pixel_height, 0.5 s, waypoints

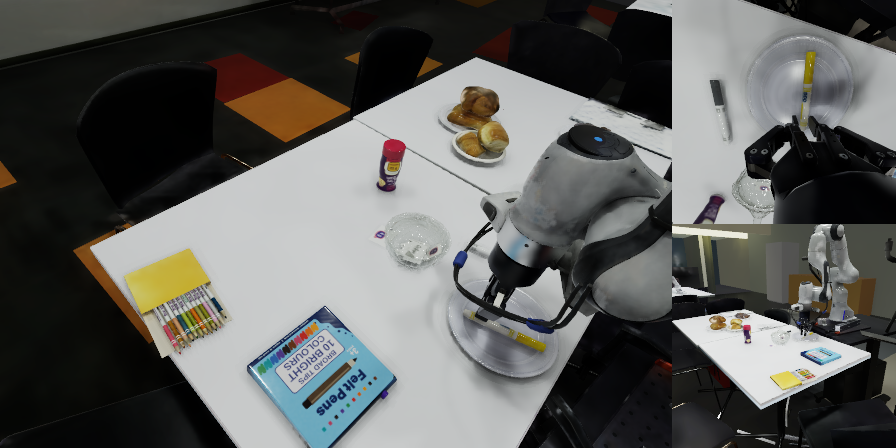R 299 560 367, 0 100 1, -50 1 -87, 27. Camera 597, 5 71 70, 100 -7 0

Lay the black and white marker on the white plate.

R506247055498499499512
